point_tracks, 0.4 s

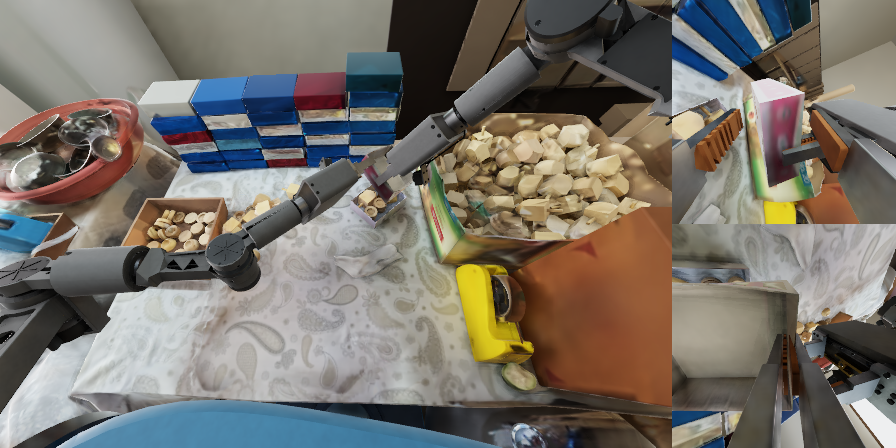R 93 -90 459, -56 42 71, -59 39 -70, 2. L 53 -110 466, 74 -52 43, 34 -26 -90, 53. Base. Head 7 60. Camera 541, -5 -50 -87
0: (434.4, 137.7, 0.373)
1: (384.8, 177.6, 0.466)
2: (380.0, 180.4, 0.451)
10: (316.3, 197.7, 0.415)
11: (370.5, 160.7, 0.433)
12: (354.5, 178.0, 0.499)
base: (0.000, 0.000, 0.000)
head: (0.128, 1.048)

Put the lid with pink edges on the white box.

0: (434.4, 137.8, 0.373)
1: (384.7, 177.8, 0.466)
2: (380.2, 180.3, 0.452)
10: (320.2, 195.8, 0.419)
11: (372.7, 159.8, 0.440)
12: (358.4, 175.2, 0.499)
head: (0.128, 1.049)
